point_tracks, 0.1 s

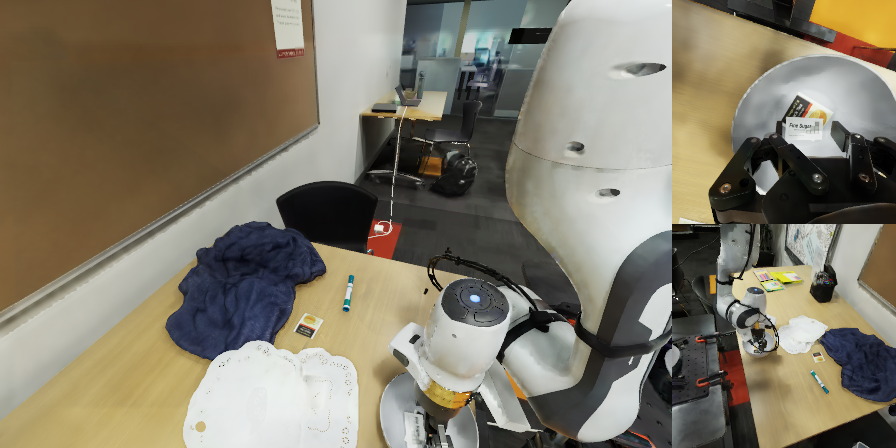R 167 375 506, 1 83 56, -7 56 -83, 66. Camera 633, -2 -83 -56
0: (437.3, 392.7, 0.440)
1: (420.4, 398.7, 0.542)
2: (429.9, 452.1, 0.471)

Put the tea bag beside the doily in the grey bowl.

0: (434.2, 362.3, 0.412)
1: (419.5, 374.3, 0.515)
2: (424.9, 427.7, 0.443)
